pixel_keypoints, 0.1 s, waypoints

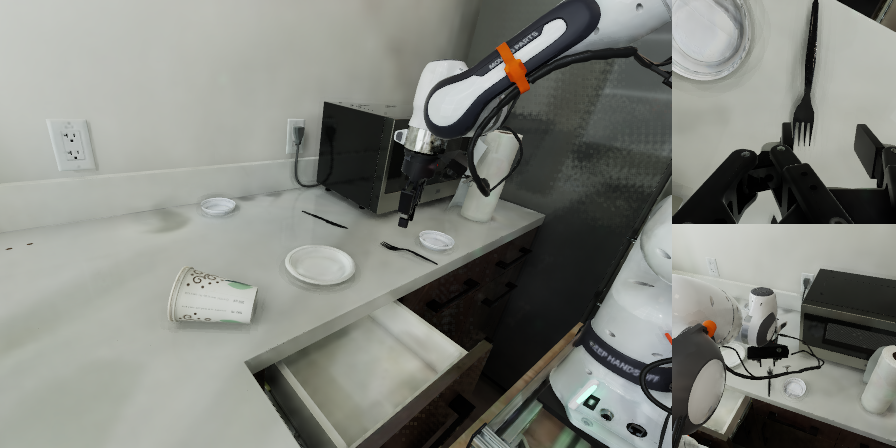R 170 -10 786, -13 89 43, -44 34 -83, 50. Camera 396, 11 -90 -42

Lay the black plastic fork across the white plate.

R586421500579485502570500495
